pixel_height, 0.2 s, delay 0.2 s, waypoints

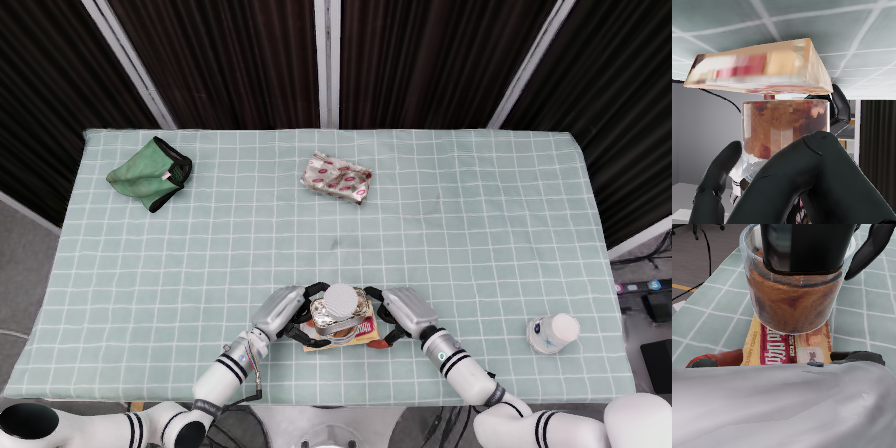R 68 896 163, -82 53 -22, -26 0 97, 78, tips -18 86 130, -26 150 144, -26 82 86, -46 82 82, -62 81 71. L -10 839 158, 93 31 -18, 18 1 98, 77, tips 10 84 133, 23 147 147, 27 81 88, 40 86 67, 56 85 55. Camera 911, 0 92 39, 100 0 0

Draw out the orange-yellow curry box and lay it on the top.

R368322015501501500456t500499501i500499500 L329318079501499499455t500500500i500499500
